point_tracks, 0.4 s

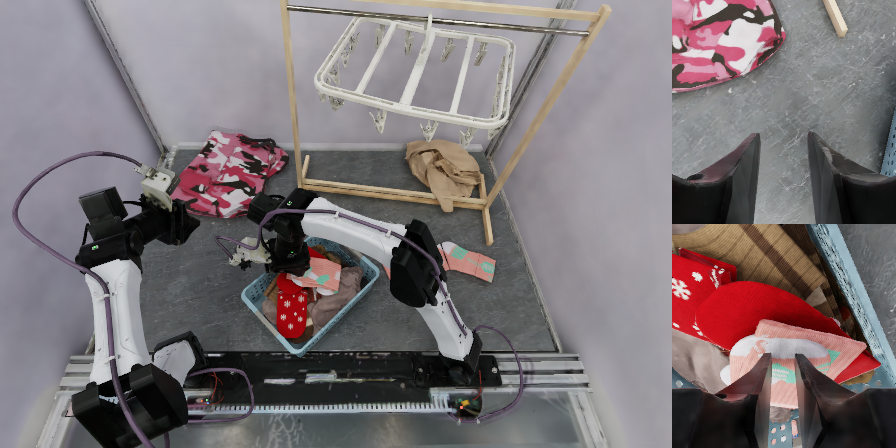R -96 113 870, -24 61 76, -24 -79 56, 16. L -330 -12 798, 37 -41 83, 91 35 -23, 32. Camera 891, 2 -57 -82
0: (305.1, 242.0, 0.779)
1: (298.2, 276.5, 0.860)
2: (295.5, 263.7, 0.880)
10: (145.3, 243.1, 0.699)
11: (198.5, 222.7, 0.792)
12: (179.7, 214.6, 0.804)

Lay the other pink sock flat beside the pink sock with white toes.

0: (306.9, 244.5, 0.784)
1: (300.1, 278.0, 0.866)
2: (297.7, 267.1, 0.884)
10: (145.3, 243.3, 0.698)
11: (198.4, 222.8, 0.792)
12: (179.9, 214.7, 0.804)
